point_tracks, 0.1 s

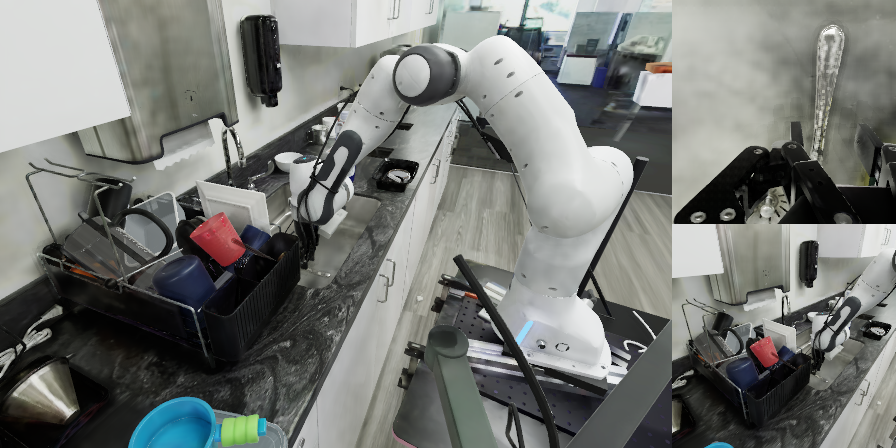R -90 119 1141, -2 85 52, -39 48 -79, 44. Camera 741, 0 -85 -53
0: (306.8, 229.7, 1.078)
1: (312.2, 256.1, 1.166)
2: (303.1, 267.2, 1.116)

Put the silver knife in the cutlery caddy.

0: (307.6, 236.8, 1.090)
1: (313.7, 262.3, 1.178)
2: (304.5, 273.7, 1.128)
